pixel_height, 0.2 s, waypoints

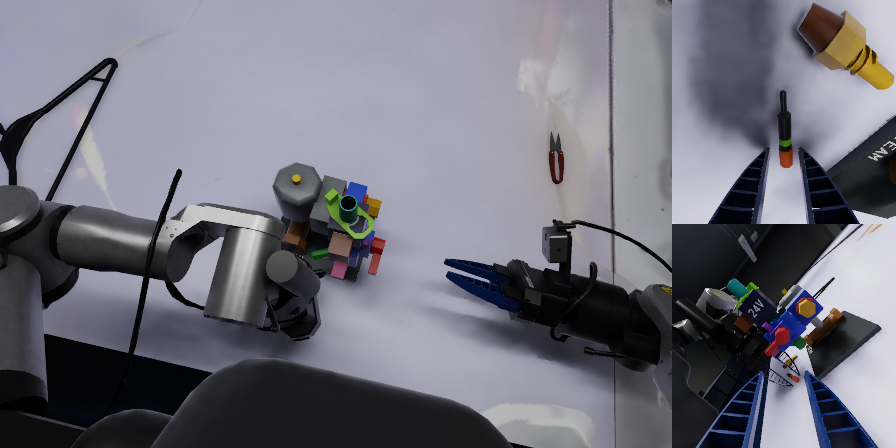R 173 655 183, -95 -5 29, 16 74 65, 40. L -42 759 156, 20 98 5, -21 0 98, 29. Camera 776, 0 93 37, 100 0 0

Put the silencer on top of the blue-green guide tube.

R454272121500500500501 L311305017500499499501
